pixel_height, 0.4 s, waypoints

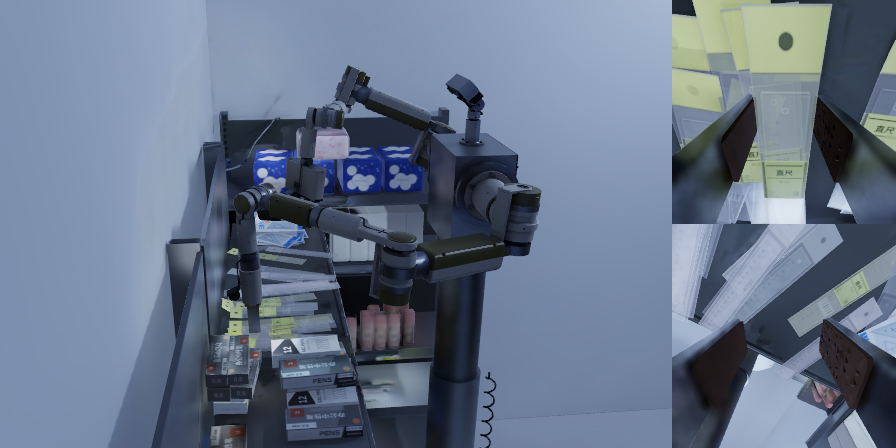R -100 648 1804, -11 99 -4, -59 -3 81, 54. L -195 770 1422, 3 100 0, -16 0 99, 40. Camera 793, 0 34 94, 100 0 0

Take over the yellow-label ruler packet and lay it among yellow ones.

R301221144500500500501 L254313049500500500514
